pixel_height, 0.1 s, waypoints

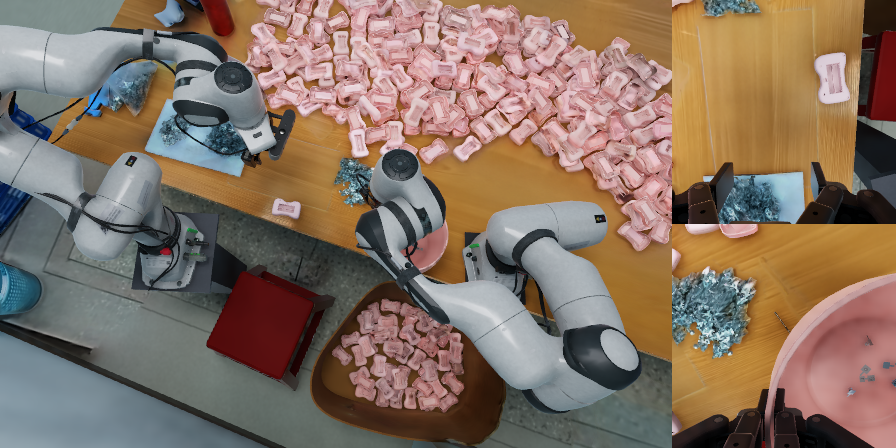R 113 1133 308, -2 100 1, 75 2 -66, 9. L -195 1107 471, 0 100 0, -33 0 -94, 69. Camera 1293, 0 97 24, 100 0 0

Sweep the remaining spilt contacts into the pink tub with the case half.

R388202154504514500492 L262150186501500500499
